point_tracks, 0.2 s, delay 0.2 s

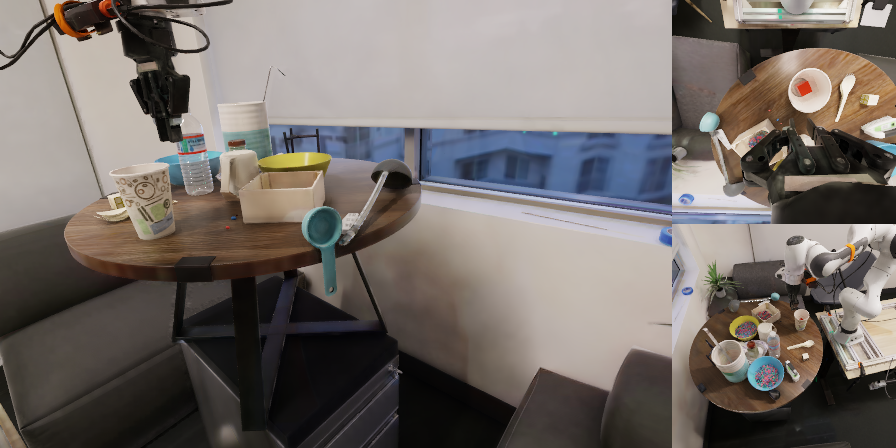R -273 -149 578, 7 92 38, -81 -17 56, 26. Camera 223, -6 -93 -37
0: (151.1, 53.5, 0.533)
1: (178.6, 134.3, 0.565)
2: (163.3, 133.5, 0.591)

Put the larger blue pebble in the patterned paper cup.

0: (197.4, 89.7, 0.570)
1: (211.5, 165.2, 0.594)
2: (210.7, 160.6, 0.635)
